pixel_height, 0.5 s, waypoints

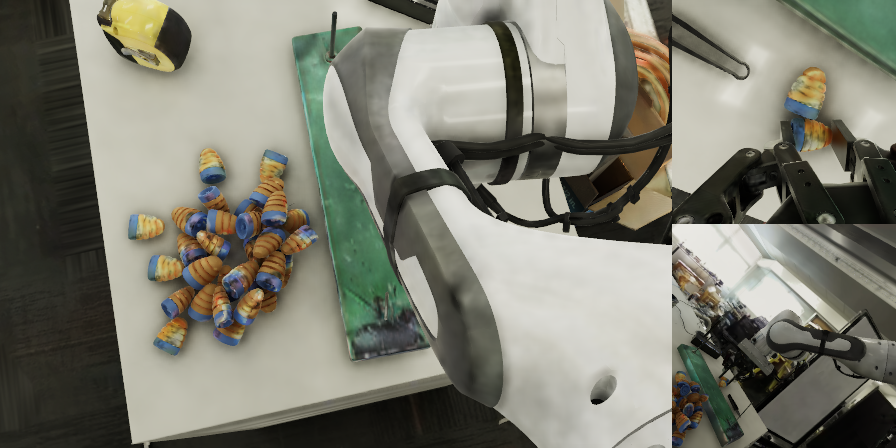R 115 684 277, 0 100 0, -68 0 73, 34. Camera 700, 0 97 26, 100 0 0

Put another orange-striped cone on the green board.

R441124069500505500470
